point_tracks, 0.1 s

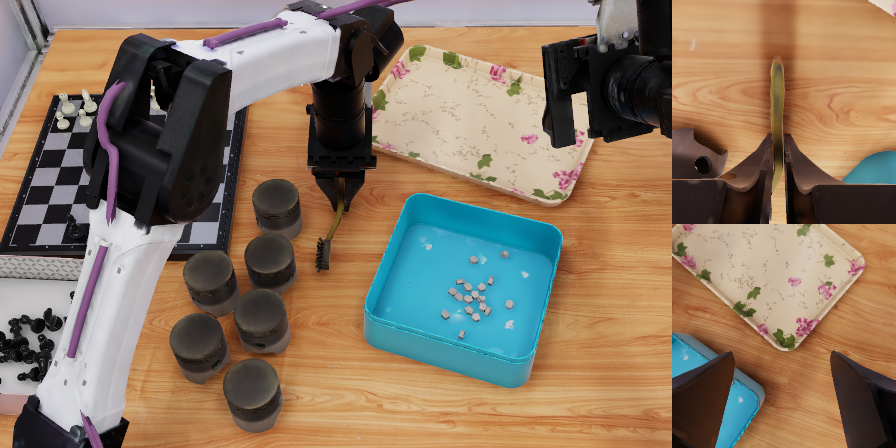R 262 -119 825, -17 -27 95, 97 -23 11, 78. L 7 -34 982, 4 49 87, 100 2 -5, 7. Camera 765, -5 -62 -78
0: (649.2, 128.5, 0.712)
1: (542.1, 120.7, 0.820)
2: (629.5, 100.7, 0.831)
10: (338.1, 140.8, 0.877)
11: (352.2, 197.0, 0.981)
12: (330.5, 196.6, 0.982)

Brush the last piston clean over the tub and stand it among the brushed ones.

0: (649.3, 128.7, 0.712)
1: (542.1, 121.0, 0.820)
2: (629.6, 101.0, 0.831)
10: (337.8, 127.1, 0.860)
11: (357.5, 186.1, 0.963)
12: (324.6, 185.4, 0.965)
